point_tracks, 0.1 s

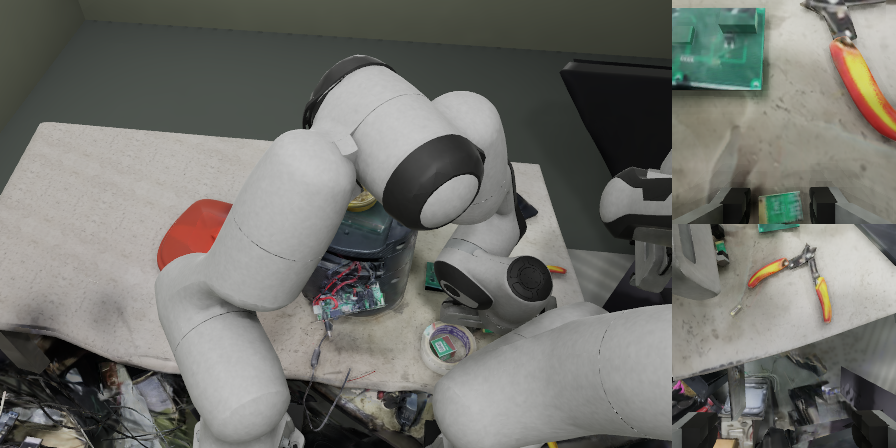R 521 60 979, 0 64 77, 31 -73 61, 77. L 295 196 1084, 4 41 91, 99 13 -10, 33. Camera 971, 0 -64 -77
0: (667.7, 213.2, 0.886)
1: (636.8, 280.5, 0.949)
2: (636.2, 237.8, 1.008)
10: (504.1, 309.1, 0.975)
11: (503.6, 328.2, 1.082)
12: (475.8, 324.2, 1.087)

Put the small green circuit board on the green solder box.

0: (667.7, 213.1, 0.886)
1: (636.9, 280.8, 0.949)
2: (636.2, 237.5, 1.008)
10: (504.4, 309.7, 0.976)
11: (503.0, 328.3, 1.083)
12: (476.7, 324.5, 1.088)
